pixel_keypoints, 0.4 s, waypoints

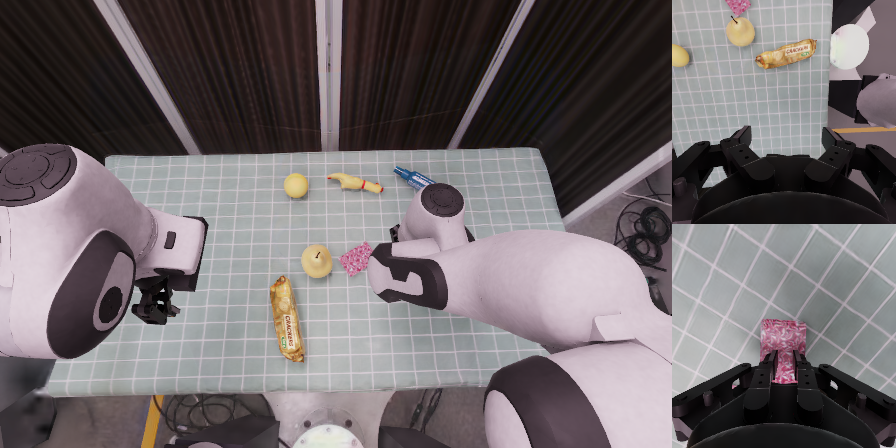R 166 84 919, -1 38 93, 56 77 -31, 20. L -249 91 607, -1 41 91, -5 91 -41, 85. Camera 901, 0 -39 -92

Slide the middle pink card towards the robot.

R583588454568598459577616460
